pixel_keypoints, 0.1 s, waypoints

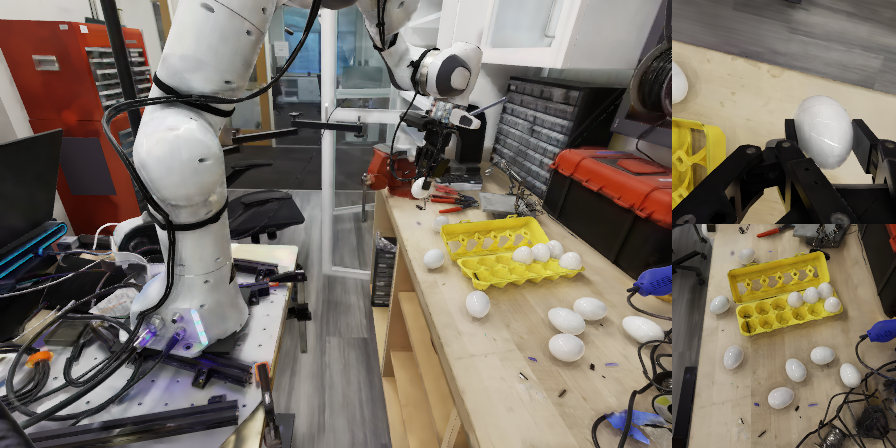R 242 -115 915, -22 89 40, -24 -45 86, 44. Camera 478, 2 -88 -47

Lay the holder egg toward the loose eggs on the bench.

R598395577584454594580450554
